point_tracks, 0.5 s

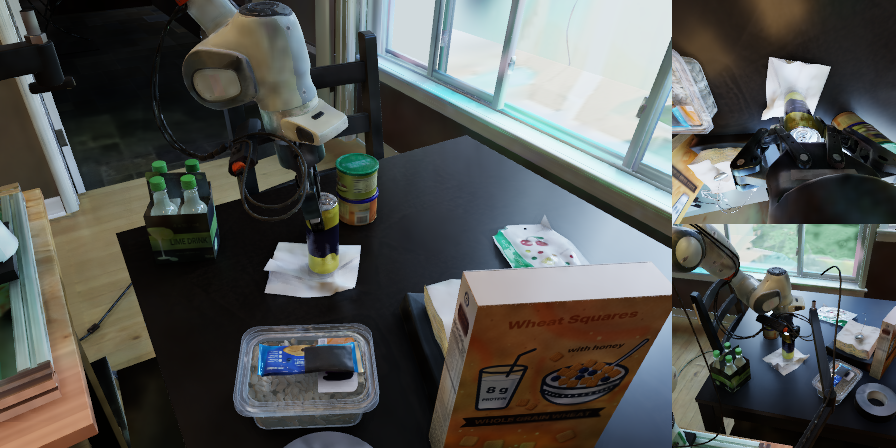R -33 -12 846, 18 79 58, -6 -58 81, 58. Camera 602, 0 -81 -58
0: (301.9, 156.3, 0.776)
1: (317.6, 230.2, 0.815)
2: (316.4, 204.4, 0.878)

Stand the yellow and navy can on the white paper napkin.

0: (303.0, 159.5, 0.780)
1: (318.0, 227.2, 0.831)
2: (317.3, 212.5, 0.867)
